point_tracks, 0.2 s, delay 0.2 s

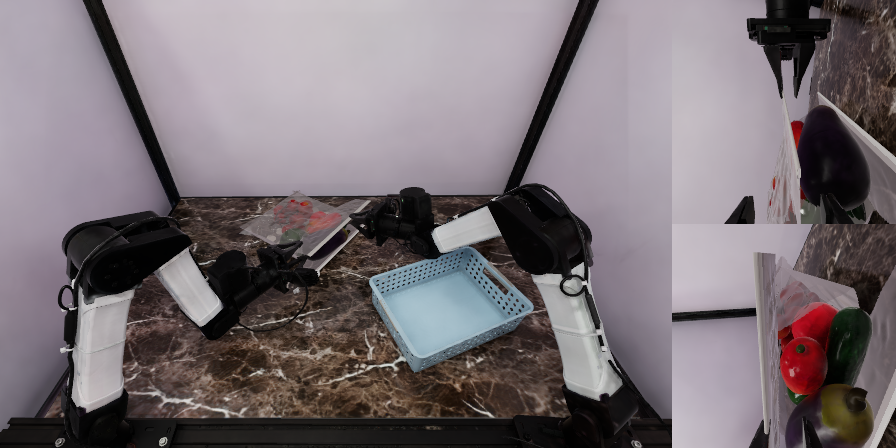R 50 -14 868, -80 -17 58, 20 83 52, 18. L -86 66 767, 66 -46 59, 18 86 47, 36. Camera 658, -1 -77 -64
0: (394.8, 226.5, 0.799)
1: (353.3, 212.9, 0.858)
2: (355.8, 224.7, 0.878)
10: (259.5, 280.2, 0.696)
11: (302.5, 261.1, 0.780)
12: (297.0, 241.7, 0.754)

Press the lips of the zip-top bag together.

0: (394.8, 226.6, 0.799)
1: (353.3, 213.1, 0.859)
2: (355.7, 224.7, 0.878)
10: (266.1, 276.3, 0.709)
11: (308.0, 257.9, 0.792)
12: (302.7, 238.8, 0.766)
